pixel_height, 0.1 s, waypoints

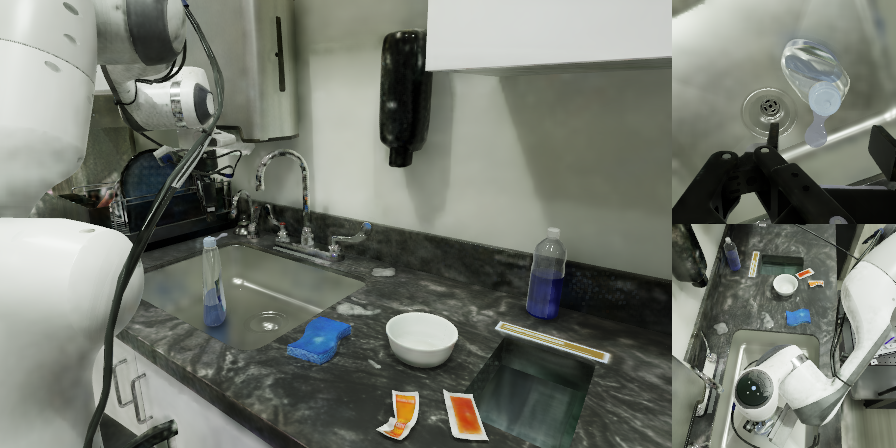R -323 273 1015, 3 100 1, -43 0 90, 68. Camera 422, 0 28 96, 100 1 0

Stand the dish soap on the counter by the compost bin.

R206214152499503503499
